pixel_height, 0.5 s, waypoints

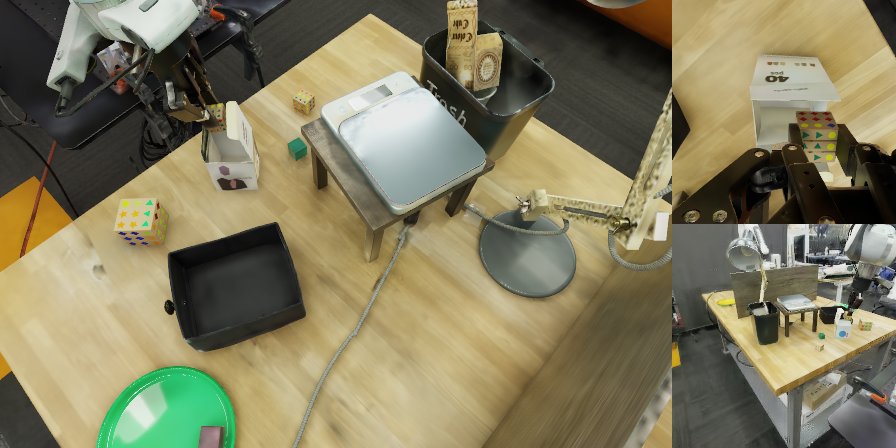R -186 476 426, 20 98 3, -8 -1 100, 29. Camera 618, 0 89 45, 100 0 0

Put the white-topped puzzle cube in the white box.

R225144084498500500471
